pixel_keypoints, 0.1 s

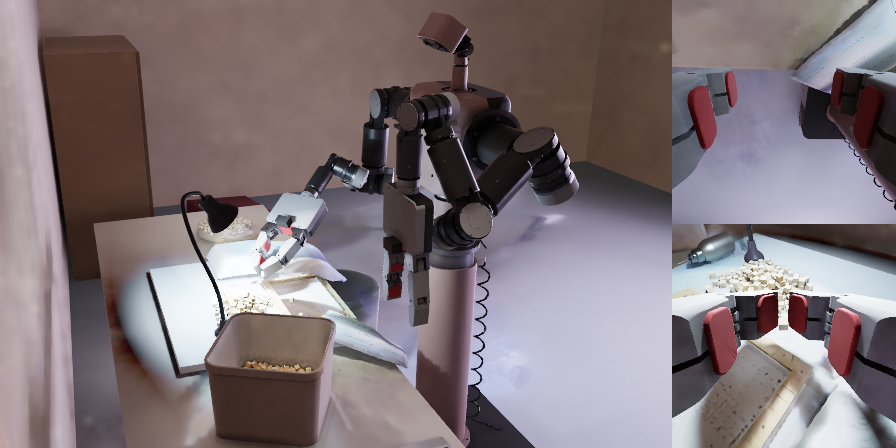R -203 125 1959, -46 74 -50, -83 -15 54, 15. L 146 178 1551, 1 93 37, -34 -35 87, 105. Camera 851, 0 -94 -34

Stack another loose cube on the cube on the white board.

R446519500428569501421567499 L570548501555604503582646500
